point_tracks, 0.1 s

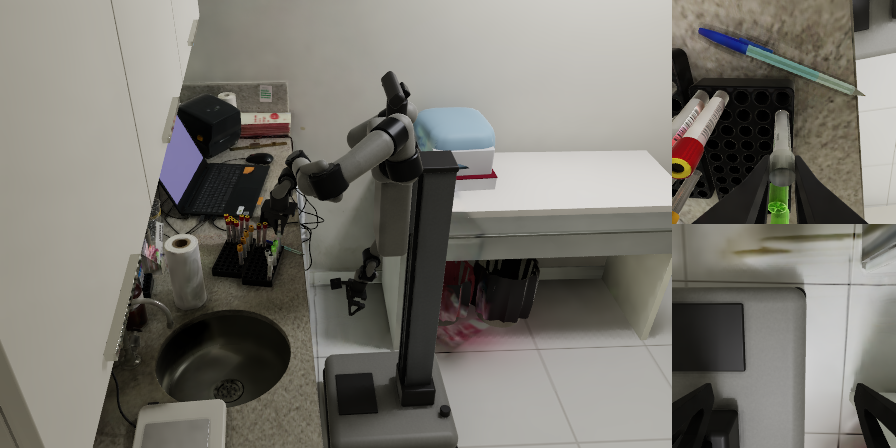R 56 316 2460, -30 80 52, -7 -56 82, 89. L -176 22 1964, -5 85 53, 99 11 -9, 15. Base. Camera 1224, 0 -83 -56
0: (360.3, 282.1, 2.398)
1: (351.6, 314.9, 2.415)
2: (349.1, 296.0, 2.505)
10: (279.4, 197.5, 1.901)
11: (284.9, 231.8, 1.963)
12: (273.8, 230.5, 1.966)
base: (0.000, 0.000, 0.000)

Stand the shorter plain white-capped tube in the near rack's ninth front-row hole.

0: (360.3, 282.2, 2.398)
1: (351.6, 314.9, 2.416)
2: (349.1, 296.1, 2.505)
10: (279.4, 197.6, 1.901)
11: (284.2, 231.7, 1.963)
12: (274.5, 230.6, 1.966)
